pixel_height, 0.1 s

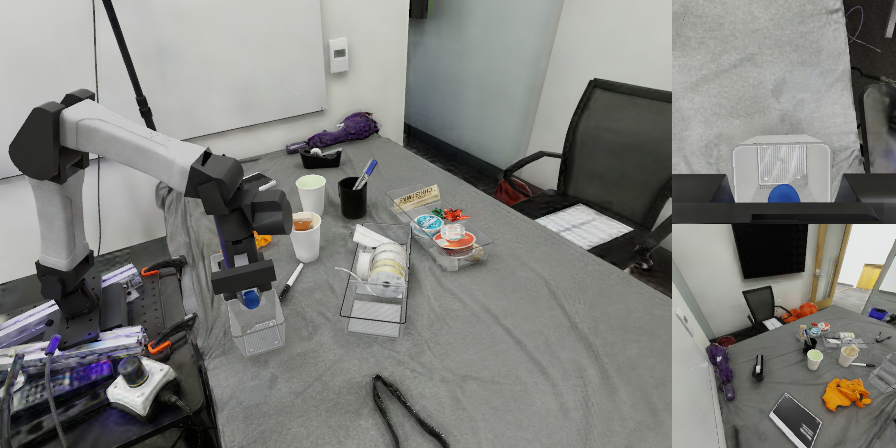R -189 506 509, 6 97 -23, -95 -1 -31, 26. Camera 623, -3 56 83, 100 6 0

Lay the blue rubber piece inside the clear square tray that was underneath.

R251297117500500500496
